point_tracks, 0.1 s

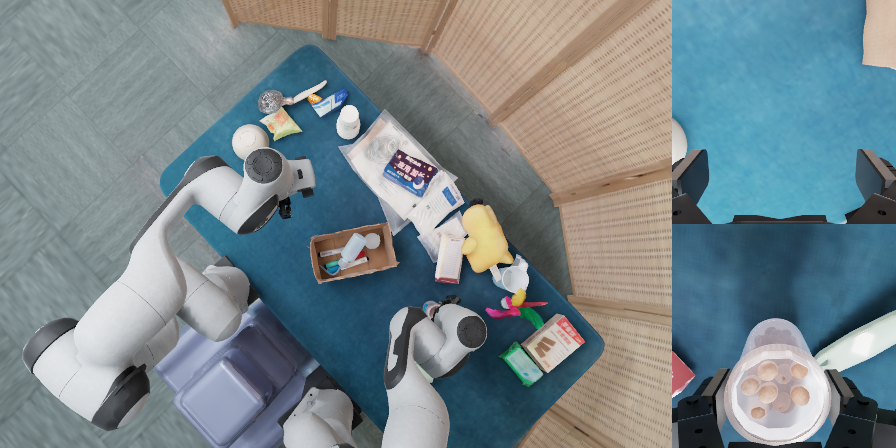R 296 263 1286, 0 8 100, -59 81 -7, 53. L -136 -82 1137, -1 8 100, 21 98 -8, 85. Camera 1418, 0 -8 -100
0: (447.4, 319.0, 1.166)
1: (443.9, 303.3, 1.288)
2: (429.7, 323.7, 1.283)
10: (277.8, 184.6, 1.017)
11: (287.5, 212.0, 1.133)
12: (279.5, 172.9, 1.141)

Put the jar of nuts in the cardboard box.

0: (449.8, 323.3, 1.122)
1: (441.8, 312.2, 1.243)
2: (435.1, 321.9, 1.240)
10: (277.9, 184.6, 1.018)
11: (287.6, 212.0, 1.133)
12: (279.6, 173.0, 1.141)
